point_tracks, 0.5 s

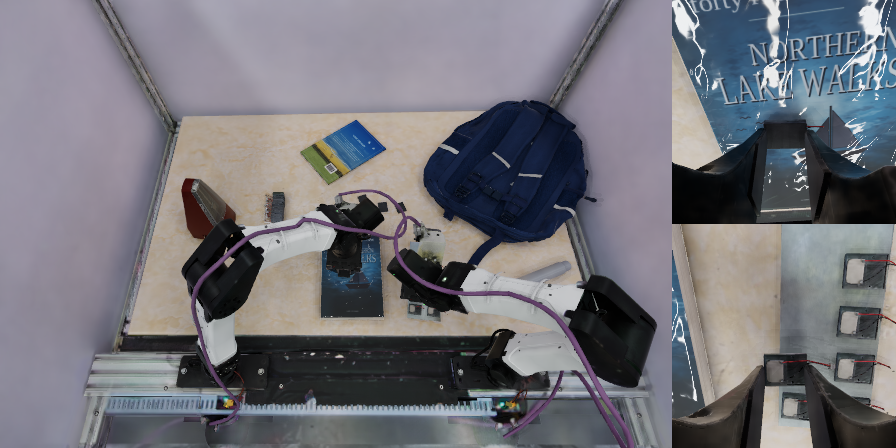R 185 148 973, 1 -10 99, 100 9 0, 28. L 21 107 1005, 6 24 97, 99 7 -8, 28. Camera 970, -3 -49 -87
0: (424.4, 300.6, 0.854)
1: (403.7, 285.2, 0.973)
2: (423.9, 287.0, 0.974)
10: (342.1, 259.9, 0.889)
11: (354.2, 268.4, 1.003)
12: (334.8, 266.9, 1.007)

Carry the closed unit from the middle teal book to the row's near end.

0: (424.4, 300.6, 0.854)
1: (406.0, 285.4, 0.973)
2: (421.6, 286.8, 0.974)
10: (342.4, 262.9, 0.903)
11: (355.0, 273.2, 1.016)
12: (330.5, 270.9, 1.019)
